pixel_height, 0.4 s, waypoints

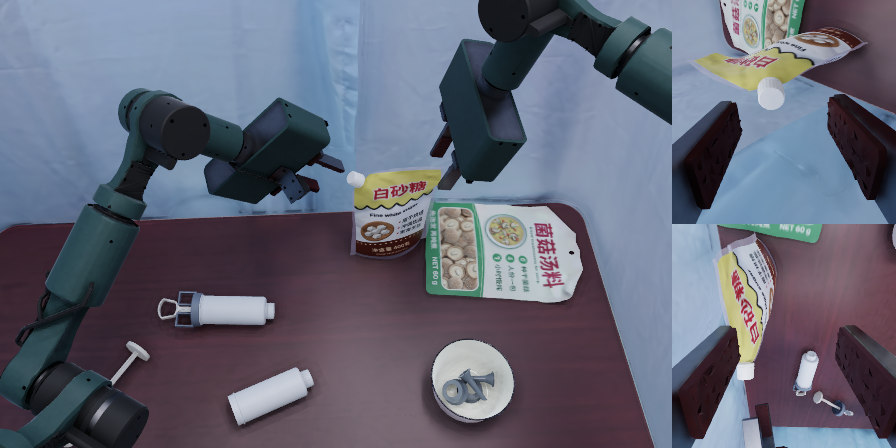R 140 643 492, -24 97 -2, 10 1 -100, 44. L -18 687 510, 66 71 24, -70 70 -16, 40. Camera 918, 0 85 53, 100 0 0

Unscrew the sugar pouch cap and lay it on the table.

R444165275500500500501 L328168229507508496500
